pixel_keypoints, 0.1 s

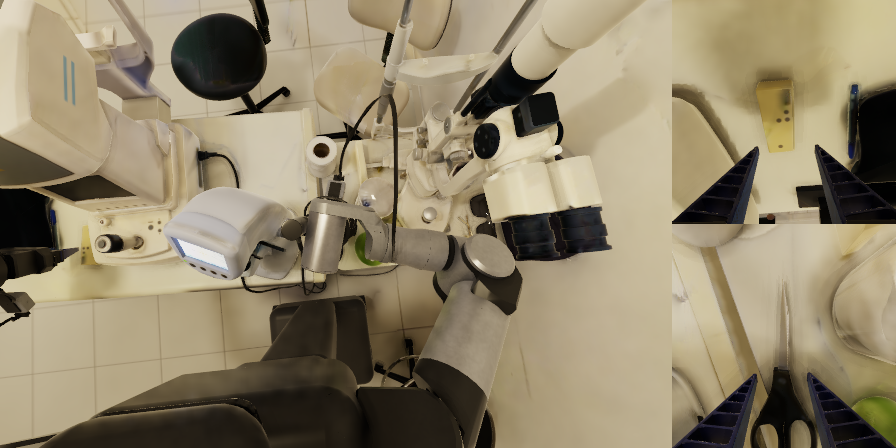R -5 -4 751, 5 -14 99, 99 16 -3, 52. L -689 67 689, -3 -8 100, -100 1 -2, 57. Camera 761, -1 -10 -99

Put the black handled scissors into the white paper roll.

R496509501493497500503499502 L174555500212540500247539500
